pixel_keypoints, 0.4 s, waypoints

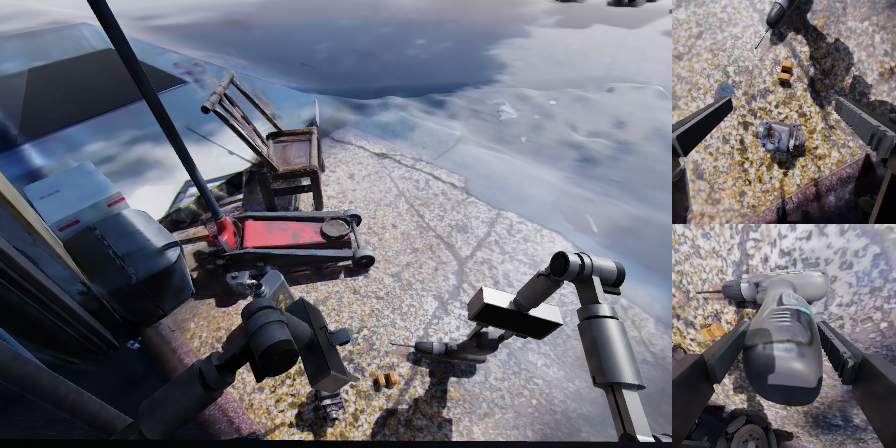R 361 285 785, -13 69 72, 96 26 -7, 54. L 22 294 699, 44 52 73, 38 63 -68, 86. Base. Camera 941, -2 -71 -70

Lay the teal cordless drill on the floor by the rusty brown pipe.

R668624416634654433648665429 L477679511522732490508663495 B500500500
